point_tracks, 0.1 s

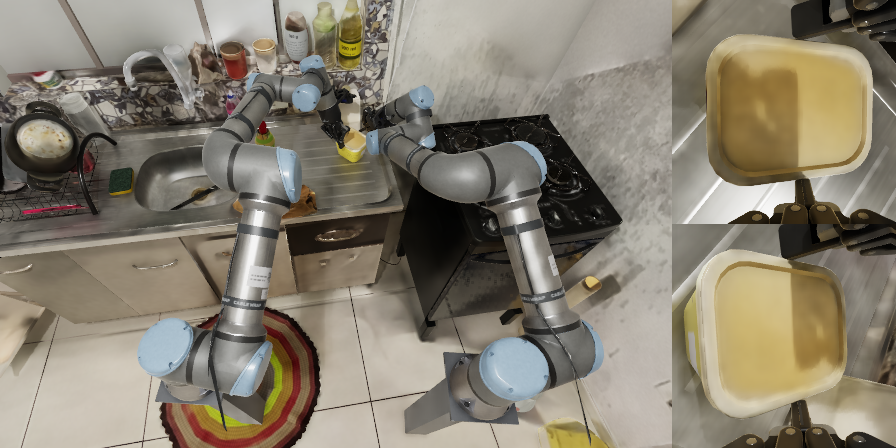R 100 -360 1388, -56 11 82, -54 -80 -26, 1. L 20 -291 1339, 31 66 68, 72 30 -63, 0. Camera 1159, 1 -56 -83
0: (383.3, 118.6, 1.290)
1: (363.7, 132.0, 1.391)
2: (360.9, 127.3, 1.385)
10: (331.0, 116.7, 1.257)
11: (343.5, 145.3, 1.332)
12: (339.5, 144.4, 1.345)

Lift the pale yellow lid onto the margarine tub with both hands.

0: (382.1, 120.2, 1.293)
1: (362.3, 133.5, 1.393)
2: (359.6, 129.0, 1.388)
10: (331.1, 117.4, 1.262)
11: (343.7, 145.8, 1.337)
12: (339.8, 144.9, 1.350)
